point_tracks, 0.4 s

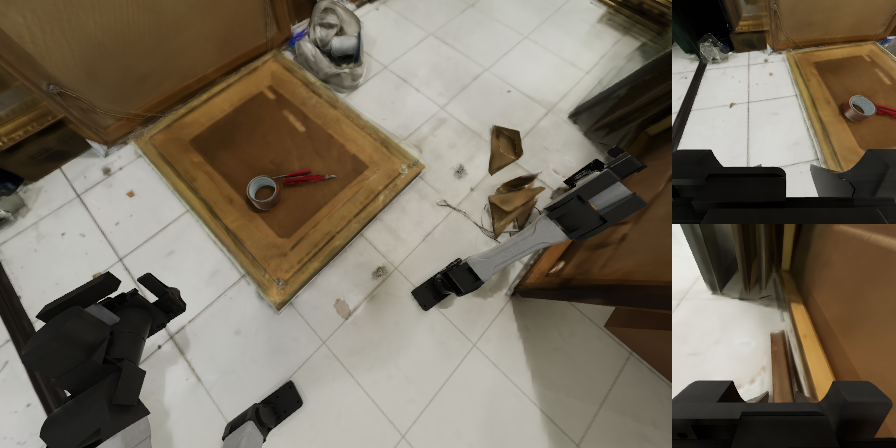R 843 -127 852, 69 -21 70, 57 75 -33, 40. L -373 167 515, -42 -37 83, 83 -52 19, 74. Camera 780, 1 -33 -94
0: (576.9, 191.8, 0.769)
1: (569.2, 181.8, 0.862)
2: (584.6, 193.8, 0.842)
10: (147.2, 348.3, 0.416)
11: (180.8, 290.5, 0.524)
12: (137.4, 316.4, 0.505)

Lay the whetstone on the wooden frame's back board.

0: (575.5, 195.2, 0.778)
1: (566.8, 185.3, 0.873)
2: (580.3, 195.1, 0.856)
10: (147.1, 348.2, 0.416)
11: (180.8, 290.5, 0.524)
12: (137.4, 316.4, 0.506)
